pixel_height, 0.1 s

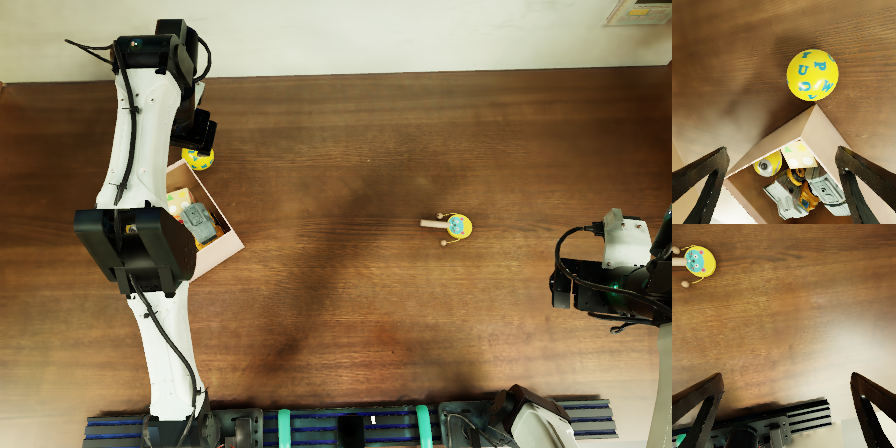R 374 597 134, 13 96 27, 99 -10 -12, 95. L -294 645 406, -34 94 8, 93 35 -7, 84. Camera 792, 0 93 36, 100 0 0

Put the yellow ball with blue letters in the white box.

R589286196 L186137145498516502501
